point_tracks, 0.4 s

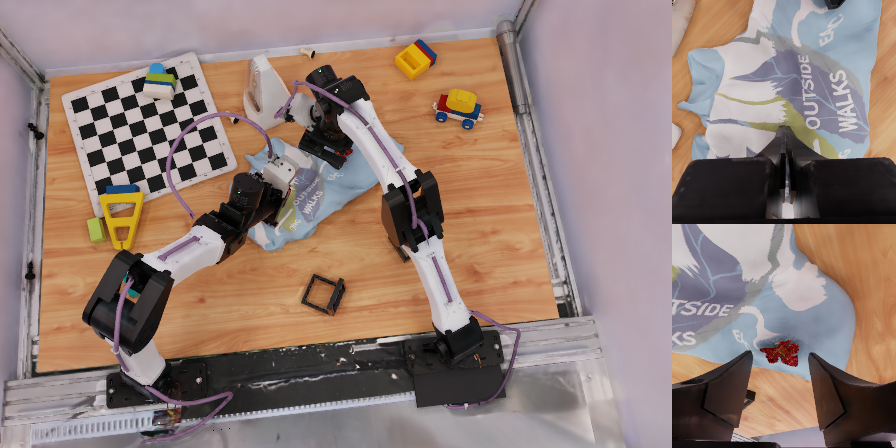R 10 -159 1309, -18 24 95, 39 -87 29, 61. L -115 -59 1296, 49 -42 76, 79 59 -18, 0. Camera 1274, 0 -31 -95
0: (351.8, 130.4, 1.194)
1: (333.2, 167.2, 1.297)
2: (347.5, 136.3, 1.321)
10: (249.9, 220.1, 1.205)
11: (286.5, 199.7, 1.295)
12: (279.4, 194.4, 1.298)

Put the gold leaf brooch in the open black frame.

0: (351.6, 131.1, 1.196)
1: (333.2, 167.8, 1.299)
2: (347.5, 137.3, 1.323)
10: (249.3, 221.5, 1.208)
11: (285.4, 202.5, 1.300)
12: (278.3, 197.1, 1.304)
